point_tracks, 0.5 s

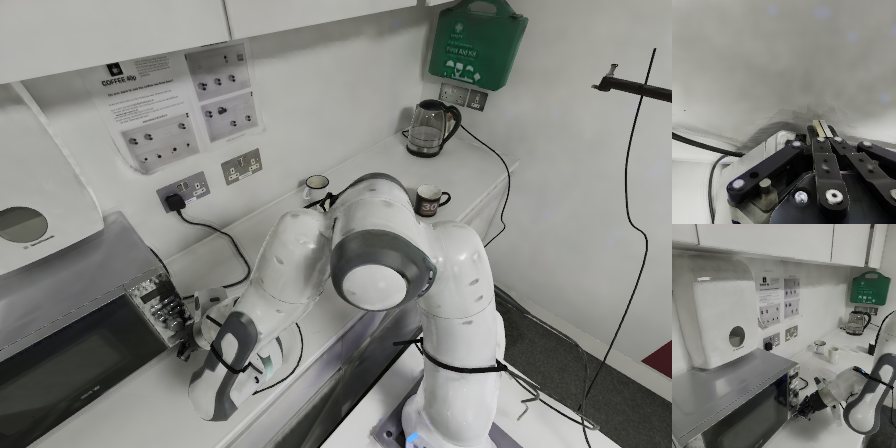R -381 297 793, -66 39 64, -30 64 -71, 0. Camera 770, -1 -74 -67
0: (205.0, 332.4, 0.716)
1: (188.8, 336.9, 0.800)
2: (183.8, 344.0, 0.786)

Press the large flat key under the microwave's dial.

0: (204.3, 331.4, 0.715)
1: (187.9, 335.8, 0.798)
2: (182.8, 343.0, 0.784)
